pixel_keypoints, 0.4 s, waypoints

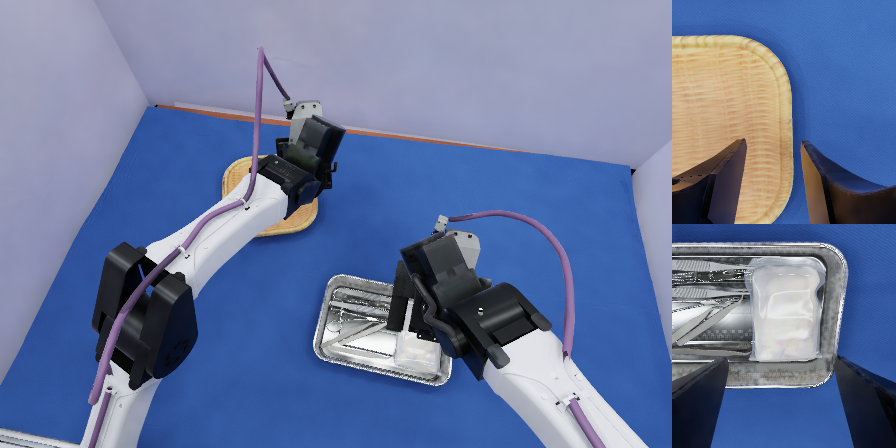R 145 151 623, 9 6 99, 98 18 -10, 78. L -60 -102 794, -9 -37 92, 99 -8 6, 41. Camera 749, 0 -45 -89

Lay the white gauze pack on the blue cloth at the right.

R596688608558652587612670589 L480473557489437544463441544
